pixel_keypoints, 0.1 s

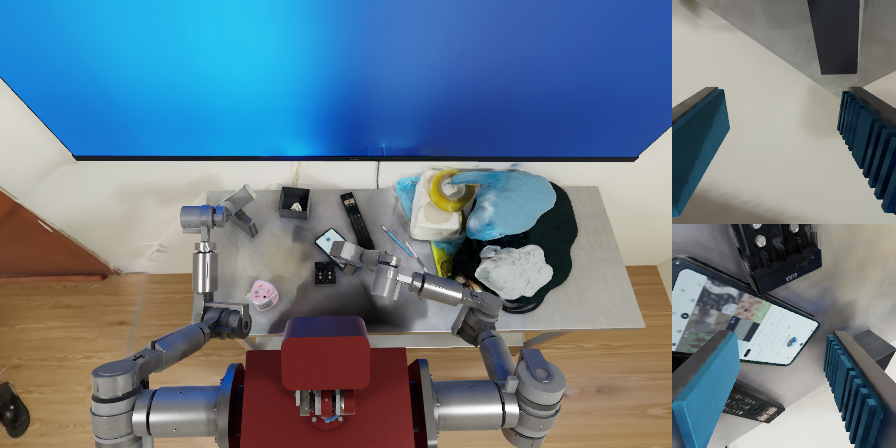R 16 96 1292, -39 3 92, -86 -37 -35, 44. L -312 -76 1313, -11 -20 97, -82 58 2, 54. Camera 1311, 1 -44 -90

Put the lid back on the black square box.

R522549500515553501495540499 L394472501391474501408455502
